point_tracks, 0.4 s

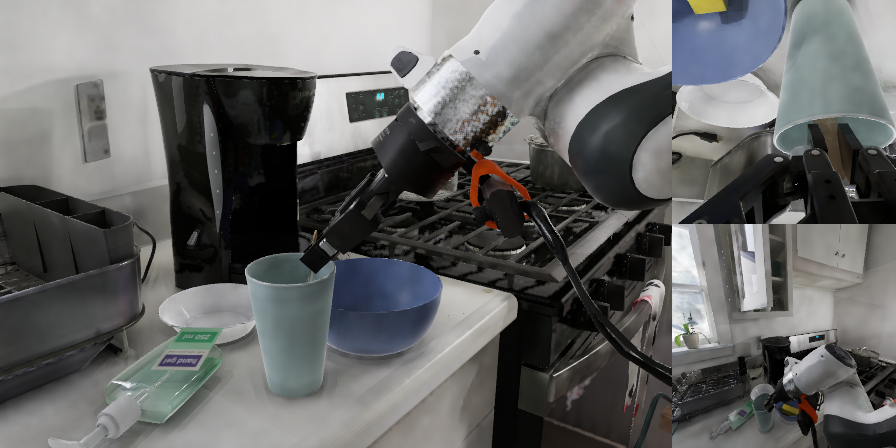R -17 30 570, -65 68 33, -17 30 -94, 16. Camera 334, -2 -96 -29
0: (403.7, 167.2, 0.530)
1: (322.5, 248.1, 0.587)
2: (315.2, 260.9, 0.553)

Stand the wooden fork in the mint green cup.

0: (395.7, 165.5, 0.525)
1: (311.7, 250.3, 0.572)
2: (307.7, 257.3, 0.553)
